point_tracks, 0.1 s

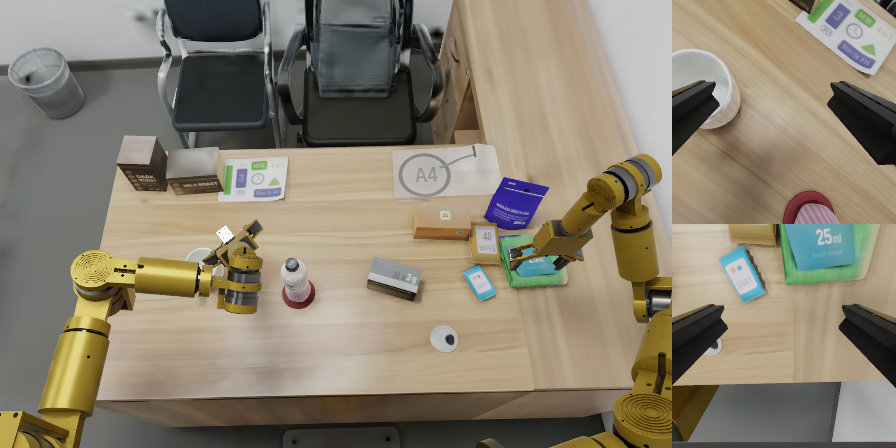R 473 105 1197, 2 43 90, 100 -1 -2, 91. L -275 44 1301, -28 -7 96, 77 -61 18, 90. Camera 1324, -2 -45 -89
0: (551.4, 248.4, 1.089)
1: (509.8, 267.9, 1.198)
2: (556.5, 267.4, 1.196)
10: (234.6, 246.3, 1.186)
11: (247.6, 228.0, 1.311)
12: (213.4, 254.0, 1.291)

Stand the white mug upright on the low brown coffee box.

0: (551.5, 248.4, 1.089)
1: (509.8, 267.8, 1.198)
2: (556.5, 267.4, 1.196)
10: (222.4, 259.1, 1.210)
11: (234.3, 238.4, 1.334)
12: (197.5, 260.6, 1.308)
